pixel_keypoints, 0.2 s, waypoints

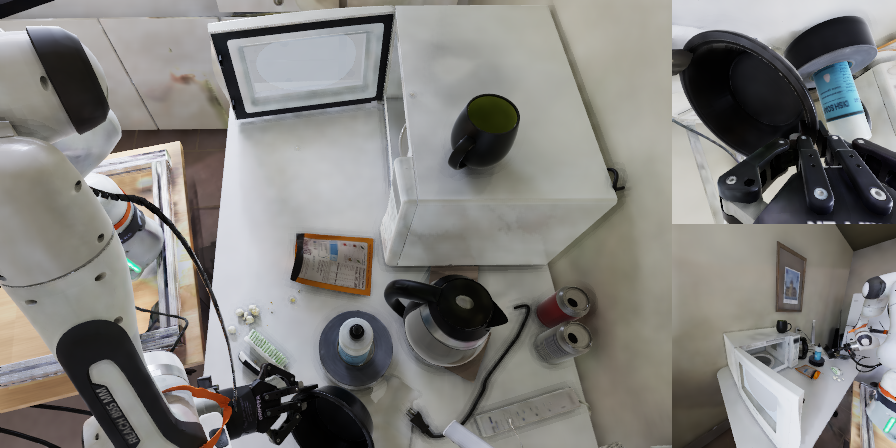R -45 299 764, 84 -2 54, -16 -96 22, 12. Camera 960, 0 -46 -89

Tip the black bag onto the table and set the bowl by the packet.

R415767508479751509477733506
